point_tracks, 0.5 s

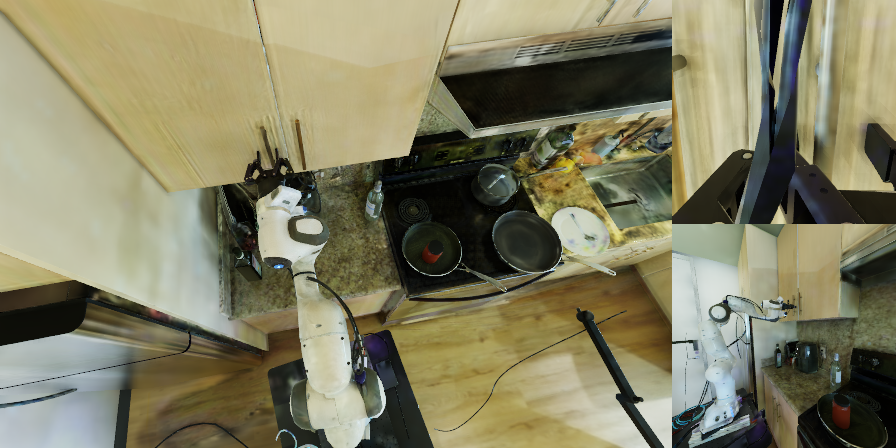R -200 -204 912, -17 -87 46, -98 16 -7, 50. Camera 1446, 0 -44 -90
0: (270.9, 187.7, 0.857)
1: (279.6, 152.6, 0.914)
2: (255.9, 156.0, 0.910)

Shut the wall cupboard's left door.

0: (270.9, 182.2, 0.851)
1: (279.3, 146.6, 0.907)
2: (255.2, 150.1, 0.901)
